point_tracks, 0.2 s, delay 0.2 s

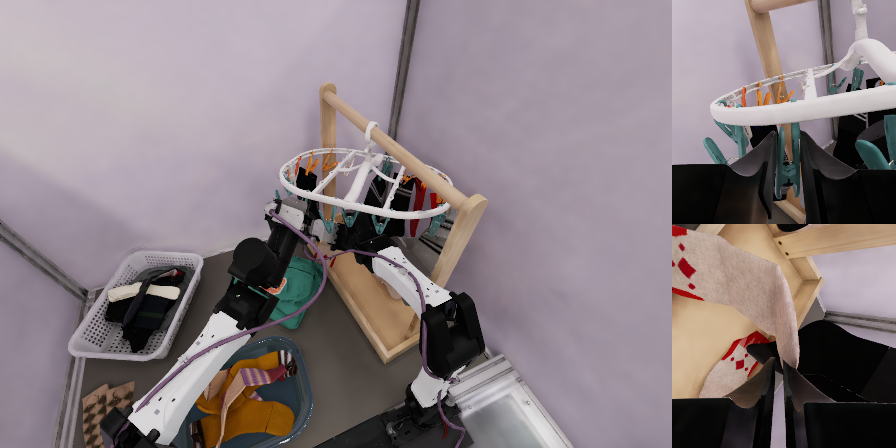R 37 38 921, -35 -12 93, 23 -97 -4, 4. L -73 -47 653, 32 -87 37, 94 33 -4, 17. Camera 916, 0 -68 -73
0: (364.8, 243.0, 0.809)
1: (347.0, 239.8, 0.921)
2: (348.8, 232.3, 0.920)
10: (282.0, 251.9, 0.609)
11: (310.9, 205.7, 0.652)
12: (295.3, 200.2, 0.654)

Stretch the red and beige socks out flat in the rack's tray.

0: (369.4, 235.5, 0.807)
1: (351.1, 232.7, 0.919)
2: (350.1, 226.5, 0.915)
10: (281.8, 251.8, 0.609)
11: (309.7, 205.3, 0.653)
12: (296.3, 200.5, 0.654)
